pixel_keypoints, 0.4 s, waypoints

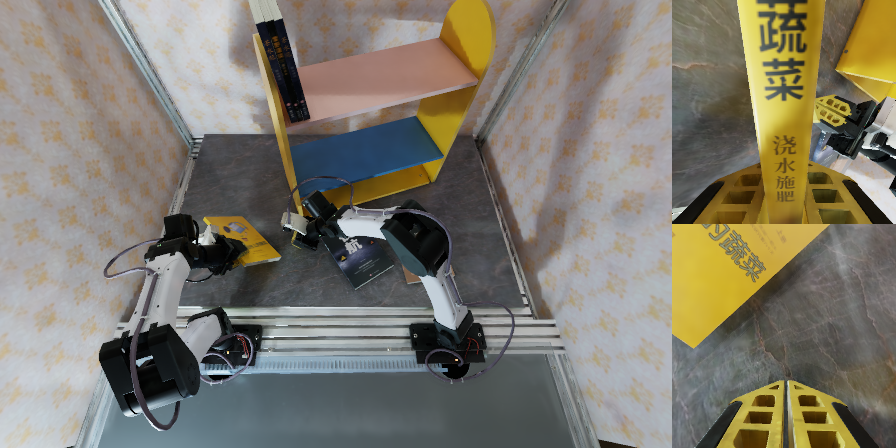R -131 53 930, -69 34 64, 9 -84 54, 0. L -260 82 815, 52 2 85, 52 -80 -30, 12. Camera 854, 0 -48 -87

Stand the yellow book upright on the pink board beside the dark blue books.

R483498478456520475457511475 L370546494411536495408544492
